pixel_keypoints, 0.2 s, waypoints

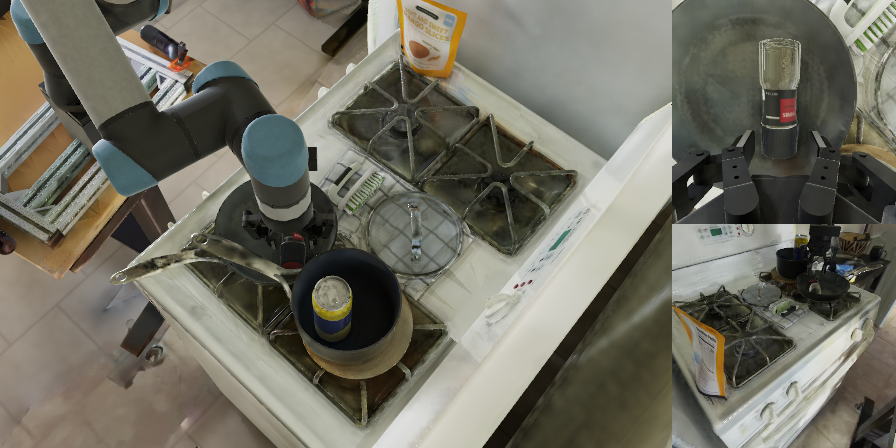R -69 25 995, 1 41 91, 100 -2 0, 50. Camera 1009, 0 -45 -89

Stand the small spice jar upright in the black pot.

R452492531434537527480536528
